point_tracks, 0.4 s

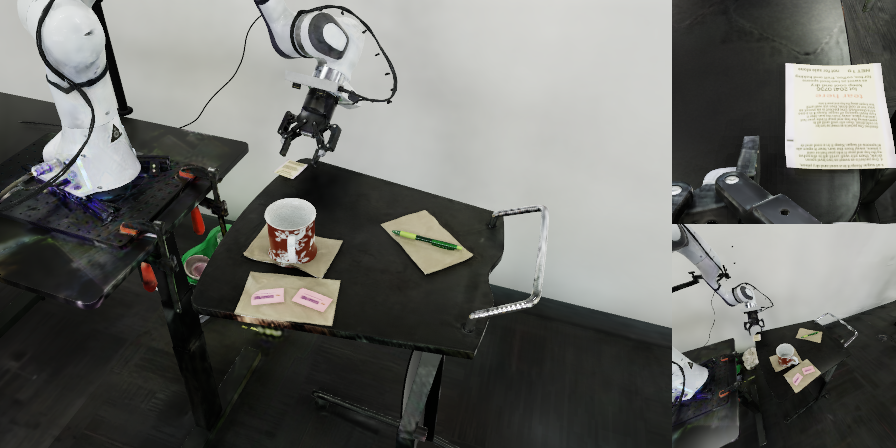R -89 -149 1293, -37 93 -9, -87 -31 39, 81. Camera 705, 0 -78 -63
0: (317.0, 112.7, 1.303)
1: (316.4, 165.6, 1.273)
2: (279.7, 154.1, 1.312)

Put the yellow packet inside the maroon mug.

0: (316.1, 112.5, 1.302)
1: (315.5, 165.4, 1.272)
2: (278.9, 154.0, 1.311)
